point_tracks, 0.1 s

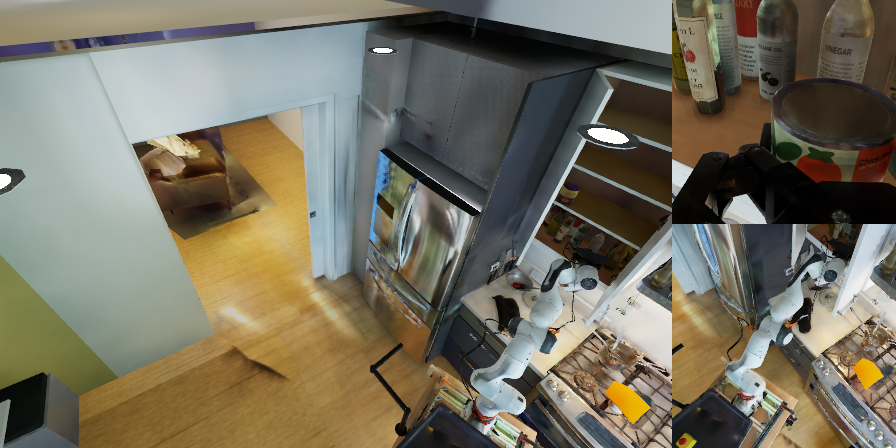R 1463 184 1917, 54 -35 77, 83 37 -42, 76. Camera 2027, 0 -76 -65
0: (586.3, 264.6, 1.825)
1: (576.0, 252.1, 1.937)
2: (594.9, 258.8, 1.897)

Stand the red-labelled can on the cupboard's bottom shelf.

0: (585.9, 264.0, 1.840)
1: (579.8, 252.7, 1.942)
2: (590.9, 256.6, 1.918)
